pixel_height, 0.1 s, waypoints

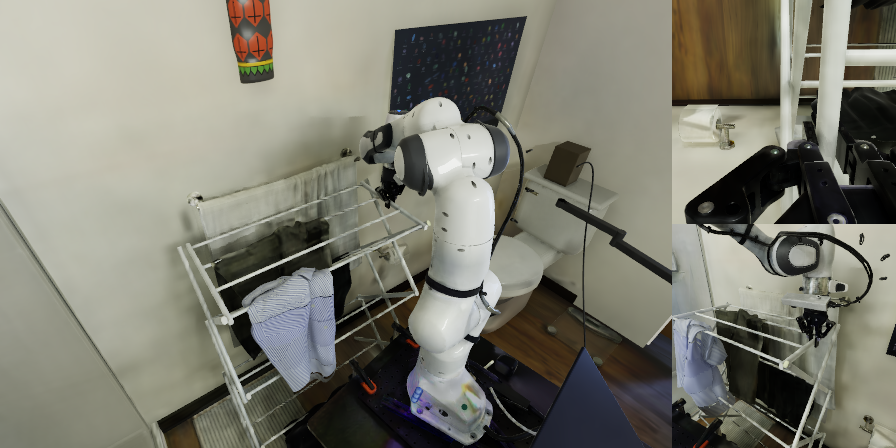R 198 723 1100, 1 100 2, -83 2 -56, 15. Camera 964, 0 60 80, 100 0 0

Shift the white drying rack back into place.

R388207233497500501485
